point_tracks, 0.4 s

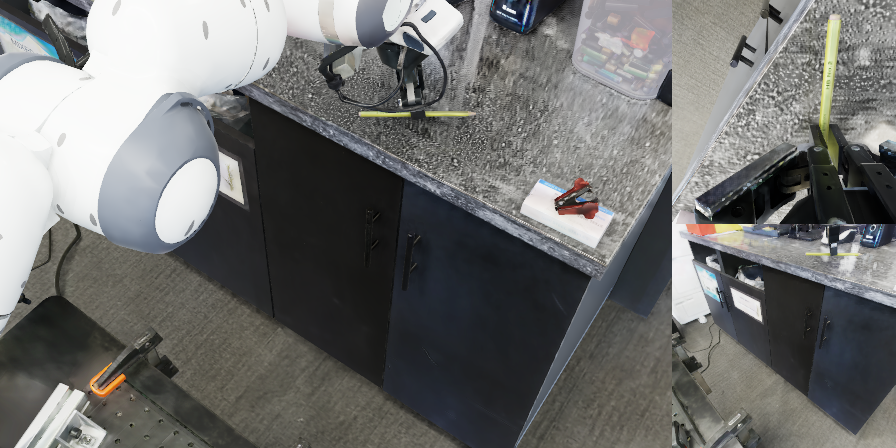R 118 -169 1123, 21 56 80, 0 -82 57, 6. Camera 822, 0 -62 -78
0: (405.3, 47.6, 1.027)
1: (417.4, 115.3, 1.115)
2: (416.4, 102.1, 1.130)

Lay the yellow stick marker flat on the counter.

0: (410.2, 53.1, 1.023)
1: (421.5, 123.4, 1.107)
2: (425.8, 113.7, 1.118)
